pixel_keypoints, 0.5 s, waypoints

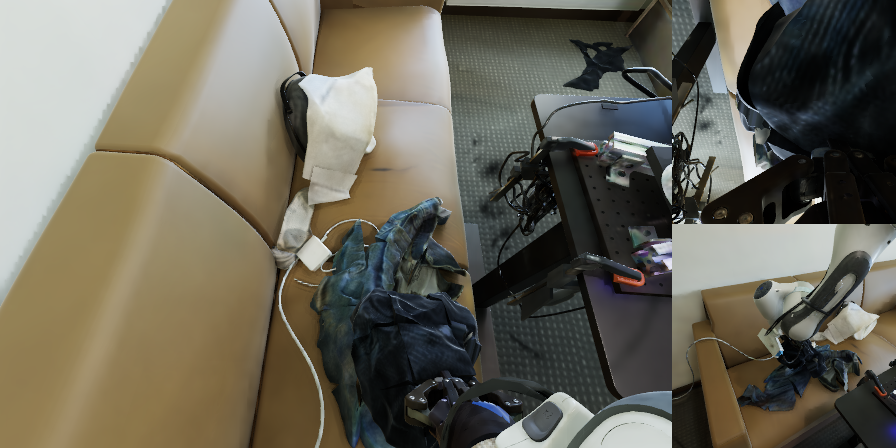R 144 205 415, 5 -1 100, -100 -1 5, 0. Camera 789, -1 -45 -89

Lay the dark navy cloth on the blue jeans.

R638821531609729522597728522
